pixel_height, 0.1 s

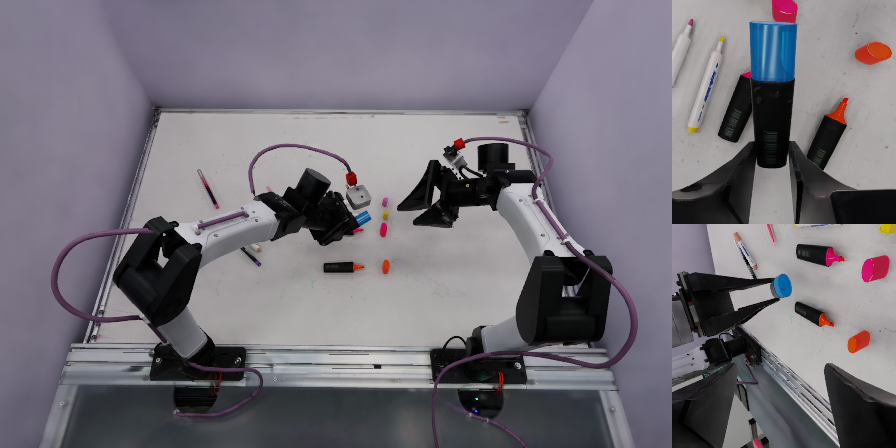R 164 770 447, -78 56 27, 58 81 -1, 71. L 2 862 448, 61 74 29, 43 -1 -90, 25. Camera 954, 0 88 48, 100 0 0

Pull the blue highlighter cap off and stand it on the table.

R412212183499500500501 L353227113506534484475
